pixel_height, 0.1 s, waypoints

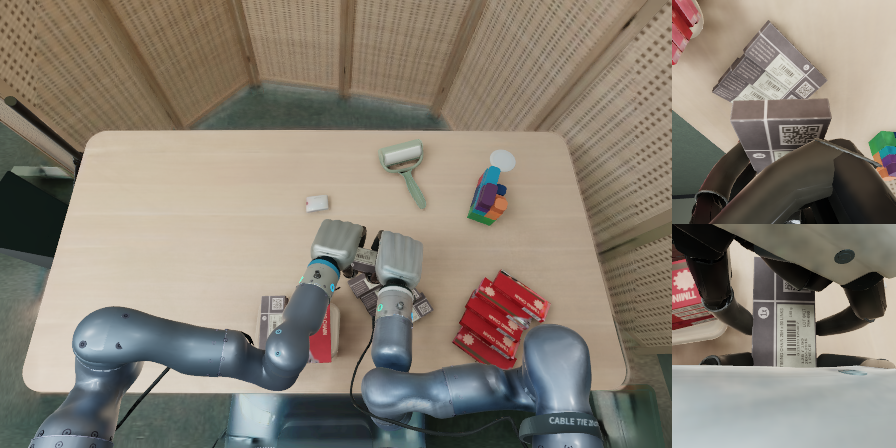R 72 725 194, -52 84 16, 23 -5 97, 46, tips -19 94 119, -37 131 137, -41 83 88, -49 72 69, -62 80 53. L 41 728 202, 53 84 -14, 24 0 97, 46, tips 15 88 121, 32 127 140, 31 77 82, 45 70 68, 61 81 61. Camera 897, 0 93 36, 100 0 0

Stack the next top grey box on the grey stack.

R372263172500500500525t500499501i500502500r500500500 L357259170500501500482
